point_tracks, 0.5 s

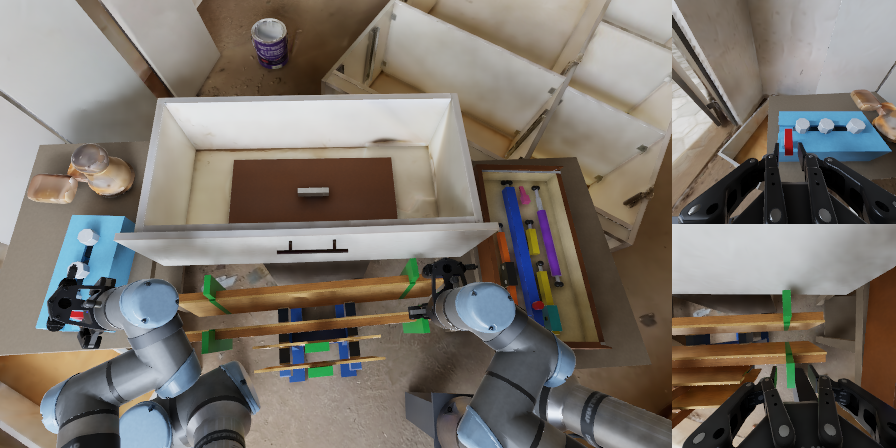R 222 208 822, -3 27 96, 100 -7 5, 52. L -524 190 718, -78 22 59, 2 -93 37, 32. Camera 1476, 2 -37 -93
0: (445.7, 309.5, 0.707)
1: (413.8, 312.3, 0.820)
2: (443.4, 309.8, 0.824)
10: (107.0, 310.7, 0.647)
11: (88.6, 302.1, 0.728)
12: (81.5, 327.7, 0.709)

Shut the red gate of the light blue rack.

0: (445.6, 309.5, 0.707)
1: (413.9, 312.3, 0.820)
2: (443.4, 309.8, 0.824)
10: (105.7, 311.1, 0.652)
11: (85.4, 310.2, 0.727)
12: (82.7, 319.9, 0.719)
